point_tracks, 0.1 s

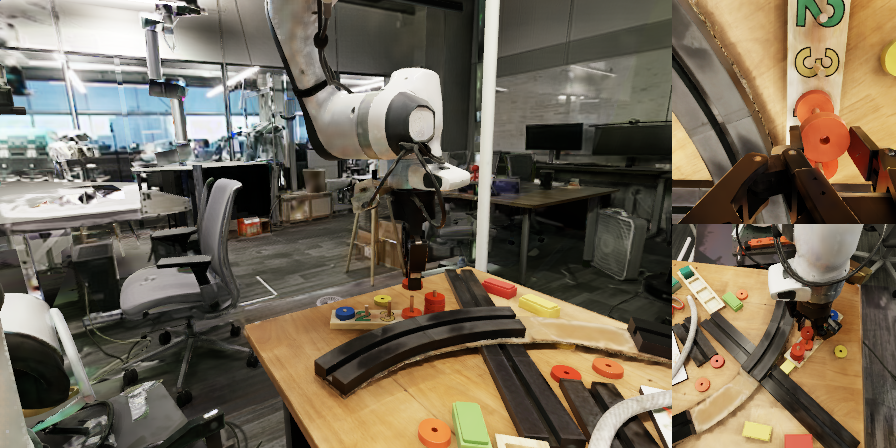R 137 99 653, 3 97 25, 7 -25 97, 36. Camera 338, -3 -97 -23
0: (414.0, 213.8, 0.624)
1: (414.6, 285.6, 0.626)
2: (410.5, 273.3, 0.680)

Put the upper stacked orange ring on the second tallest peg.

0: (413.6, 220.0, 0.629)
1: (413.3, 290.1, 0.635)
2: (410.5, 280.2, 0.679)
